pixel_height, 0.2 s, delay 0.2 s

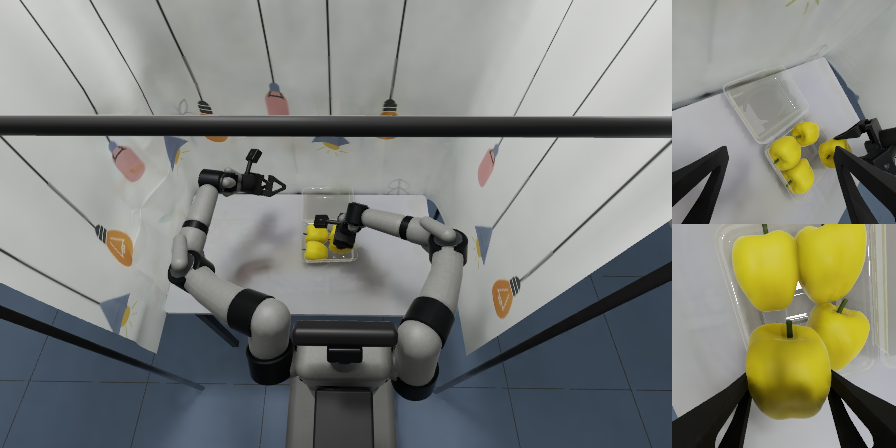R 7 1129 601, -20 98 4, 16 -1 99, 61. L -214 996 735, 72 60 35, 69 -52 -51, 88. Camera 1252, -1 86 51, 100 1 0

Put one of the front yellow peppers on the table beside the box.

R351236123500501500459 L275185256500500500501
